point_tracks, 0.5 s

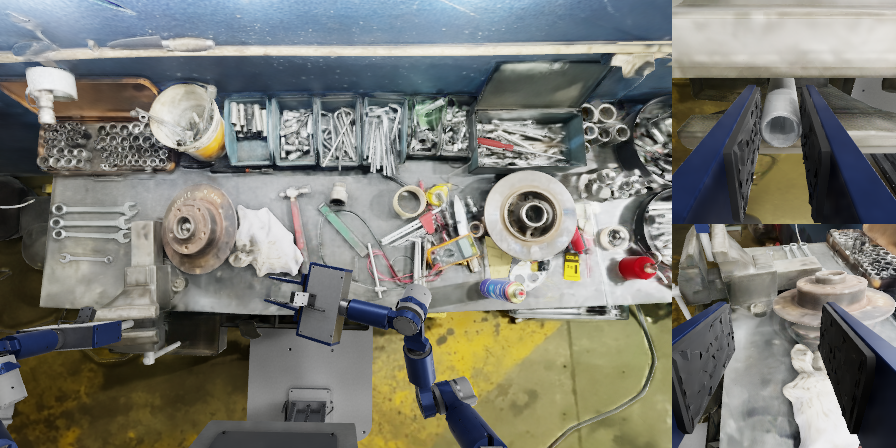R -139 148 784, -89 -12 44, 19 -98 11, 42. L -541 251 841, 0 16 99, 100 -7 1, 18. Camera 1057, 0 -11 -99
0: (320.7, 301.4, 0.732)
1: (271.4, 303.5, 0.781)
2: (277.1, 275.9, 0.788)
10: (75.1, 335.4, 0.723)
11: (119.7, 327.3, 0.841)
12: (104.0, 328.4, 0.841)

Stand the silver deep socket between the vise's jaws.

0: (320.7, 301.4, 0.731)
1: (271.4, 303.4, 0.781)
2: (277.1, 276.0, 0.787)
10: (84.3, 334.0, 0.745)
11: (122.9, 326.6, 0.863)
12: (114.8, 327.2, 0.863)
